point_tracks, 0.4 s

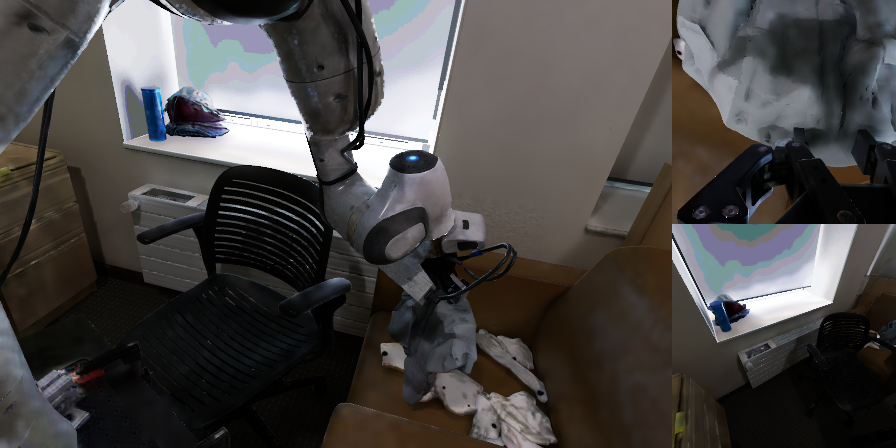R 223 146 769, 33 70 64, -49 -45 75, 39. Camera 500, 8 -88 -48
0: (436.2, 257.6, 0.692)
1: (455.8, 304.1, 0.747)
2: (435.5, 287.0, 0.790)

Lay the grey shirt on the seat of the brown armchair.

0: (436.6, 286.9, 0.722)
1: (450.2, 321.5, 0.793)
2: (443.4, 315.5, 0.808)
